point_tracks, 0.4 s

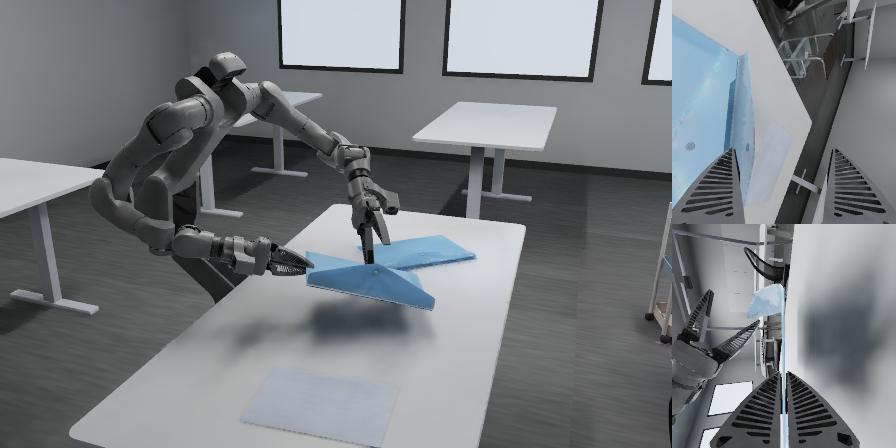R -74 119 1702, 97 22 14, -25 92 31, 5. L 107 82 1583, 16 80 -57, 25 -60 -76, 118. Camera 838, 0 -94 -34
0: (265.9, 258.3, 1.686)
1: (310.0, 263.5, 1.698)
2: (307.8, 271.6, 1.706)
10: (369.1, 218.7, 1.652)
11: (386.5, 240.7, 1.530)
12: (370.2, 271.0, 1.635)

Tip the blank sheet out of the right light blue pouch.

0: (266.1, 257.1, 1.685)
1: (310.1, 262.9, 1.698)
2: (308.4, 269.4, 1.704)
10: (370.7, 230.3, 1.594)
11: (388.8, 253.7, 1.471)
12: (372.1, 284.7, 1.578)
